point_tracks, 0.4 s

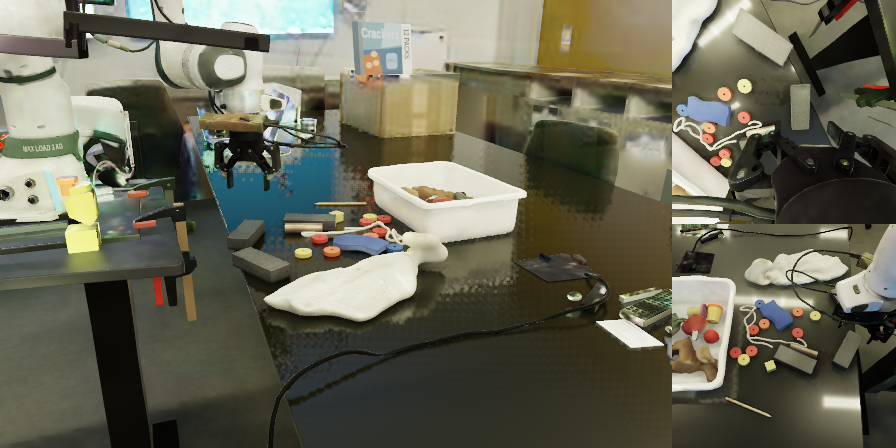R -196 -80 1233, -1 94 33, -98 -8 20, 82. Camera 463, 0 -94 -33
0: (246.2, 135.0, 1.193)
1: (270.3, 190.0, 1.222)
2: (227.2, 186.8, 1.243)

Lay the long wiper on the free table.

0: (241.8, 133.4, 1.192)
1: (266.8, 188.0, 1.223)
2: (222.7, 185.8, 1.240)
